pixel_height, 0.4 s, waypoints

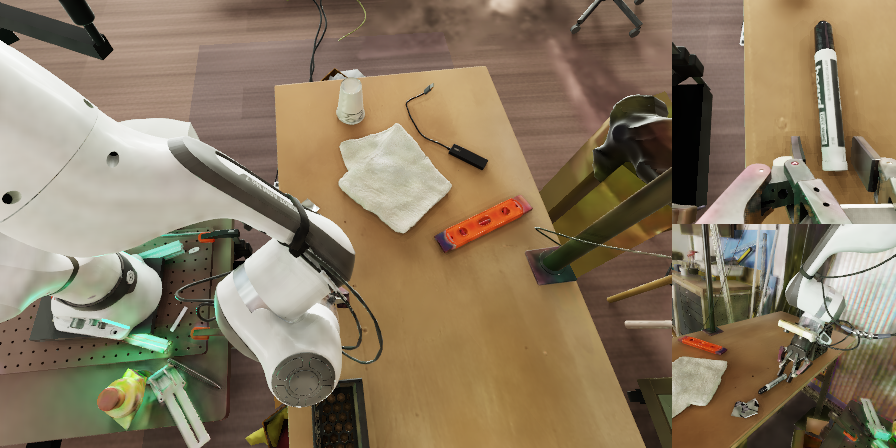R -54 707 213, -5 83 56, 100 2 6, 40. Camera 825, -1 89 45, 100 1 0

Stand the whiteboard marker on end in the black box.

R314288111501499499460
